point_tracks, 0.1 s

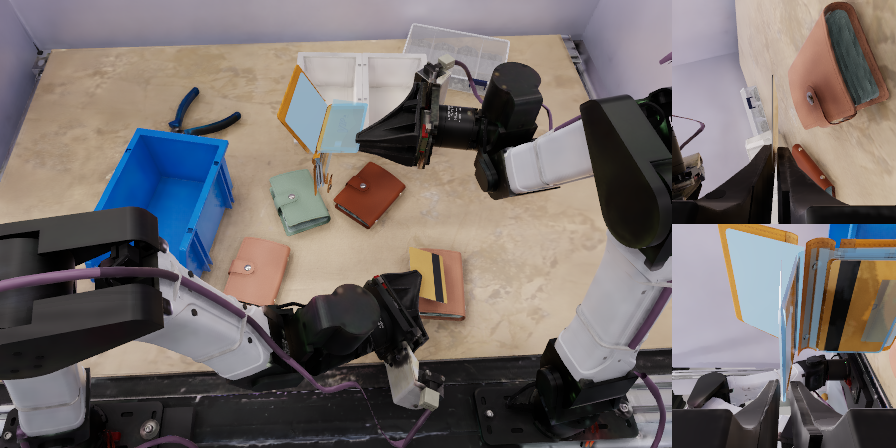R 40 -115 661, -99 -12 8, 0 54 84, 6. L 107 81 681, 81 -19 56, -33 64 69, 1. Camera 702, 0 -53 -85
0: (456.8, 147.1, 0.652)
1: (366.6, 130.7, 0.650)
2: (365.7, 144.3, 0.672)
10: (344.2, 307.4, 0.614)
11: (410.6, 287.1, 0.688)
12: (417.3, 278.8, 0.674)

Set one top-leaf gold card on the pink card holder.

0: (456.8, 147.1, 0.652)
1: (366.5, 132.3, 0.653)
2: (365.8, 142.7, 0.669)
10: (349.9, 310.3, 0.614)
11: (416.1, 287.9, 0.687)
12: (422.3, 279.7, 0.673)
